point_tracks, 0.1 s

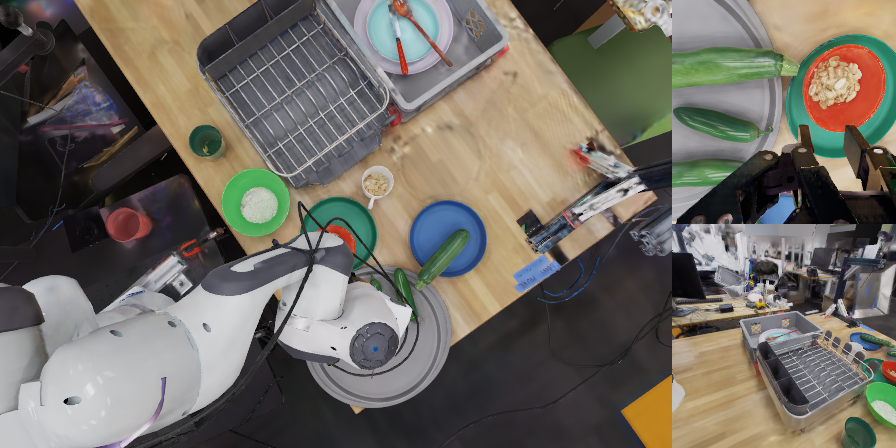R 24 115 966, -8 -14 99, -37 -92 -16, 30. Camera 1140, 0 -7 -100
0: (354.1, 296.7, 0.847)
1: (351.8, 290.2, 0.970)
2: (343.0, 268.6, 0.962)

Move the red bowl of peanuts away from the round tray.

0: (352.2, 292.2, 0.913)
1: (349.2, 285.1, 1.035)
2: (340.1, 265.4, 1.025)
